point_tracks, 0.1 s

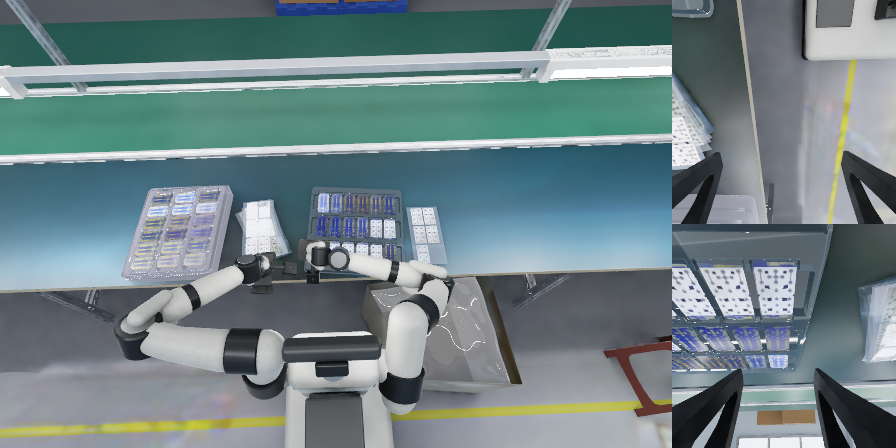R -70 82 1249, 2 -7 100, -100 -4 2, 52. L -226 184 1171, 3 49 87, 2 87 -49, 89. Camera 1264, -1 -48 -87
0: (313.2, 252.4, 1.129)
1: (326.3, 247.8, 1.248)
2: (306.0, 247.0, 1.250)
10: (259.8, 265.5, 1.067)
11: (266.3, 295.6, 1.145)
12: (268.8, 264.3, 1.198)

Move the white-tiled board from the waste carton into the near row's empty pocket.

0: (314.1, 251.7, 1.130)
1: (327.5, 247.0, 1.248)
2: (307.3, 246.2, 1.250)
10: (259.8, 265.5, 1.067)
11: (266.2, 295.6, 1.145)
12: (268.8, 264.3, 1.198)
